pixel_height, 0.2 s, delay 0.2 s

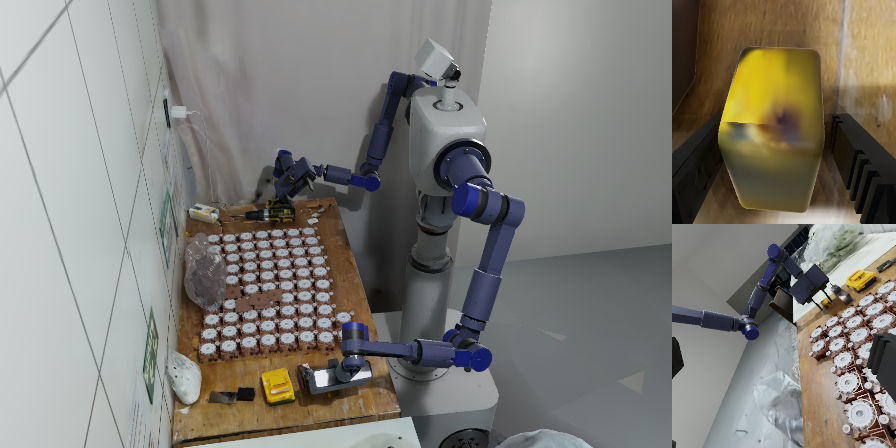R -114 1035 1672, 26 4 -97, -73 66 -17, 80. L -8 1270 1084, -18 85 50, 96 4 28, 44. Camera 1291, 0 56 83, 100 0 0

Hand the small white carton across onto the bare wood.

R302198253500500500501 L333375057500500500505
